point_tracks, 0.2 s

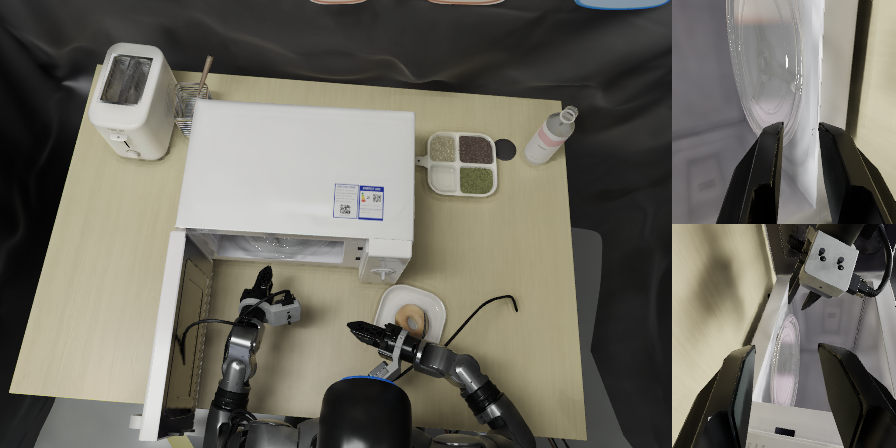R 36 205 1004, -90 -25 36, -22 -47 -86, 35. L -141 103 1067, 17 -66 73, -8 73 68, 19. Camera 1138, 1 -32 -95
0: (412.8, 350.0, 0.961)
1: (356.9, 333.1, 1.028)
2: (351.6, 324.9, 0.980)
10: (251.2, 319.9, 0.980)
11: (268.3, 280.0, 1.081)
12: (268.1, 267.4, 1.054)

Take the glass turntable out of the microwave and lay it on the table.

0: (413.3, 346.7, 0.968)
1: (358.9, 329.0, 1.039)
2: (352.6, 322.0, 0.991)
10: (254.1, 319.3, 0.978)
11: (271.5, 279.0, 1.078)
12: (271.8, 266.4, 1.050)
